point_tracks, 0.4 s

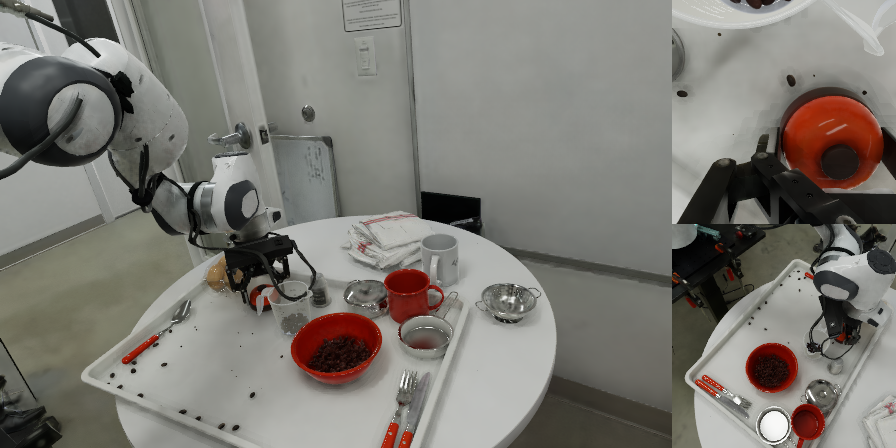R -164 168 1003, 13 90 42, -95 23 -21, 68. Camera 576, -14 -89 -43
0: (253.6, 251.7, 0.952)
1: (283.2, 292.1, 1.012)
2: (245.3, 302.3, 0.994)

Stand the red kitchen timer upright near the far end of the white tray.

0: (254.4, 252.3, 0.954)
1: (276.1, 294.7, 1.010)
2: (255.3, 300.6, 1.000)
